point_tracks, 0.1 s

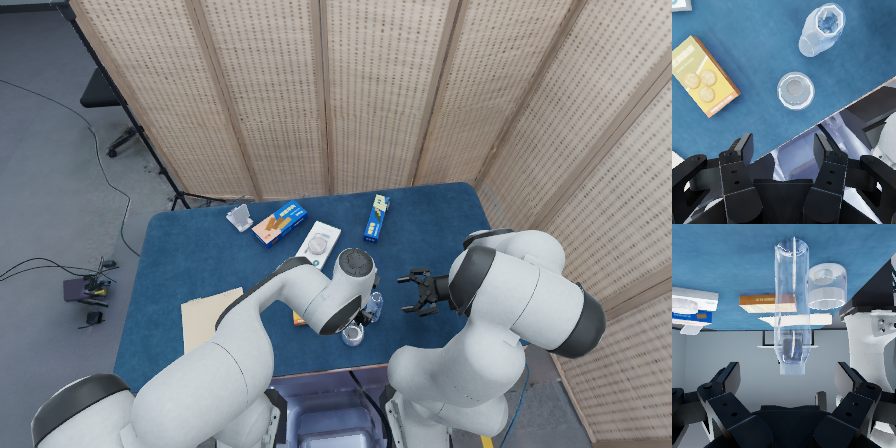R 203 218 1052, -94 22 28, 3 83 -56, 85. L 29 254 939, -3 55 84, 89 40 -23, 55. Camera 1163, -1 -56 -83
0: (441.4, 288.3, 1.018)
1: (399.5, 279.1, 1.081)
2: (404.0, 311.2, 1.022)
10: (349.3, 300.5, 0.838)
11: (358.7, 322.6, 0.930)
12: (334.6, 309.9, 0.947)

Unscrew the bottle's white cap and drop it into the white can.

0: (442.7, 289.1, 1.004)
1: (400.3, 279.8, 1.068)
2: (404.7, 312.2, 1.009)
10: (348.8, 301.6, 0.826)
11: (359.6, 324.7, 0.916)
12: (335.3, 311.7, 0.936)
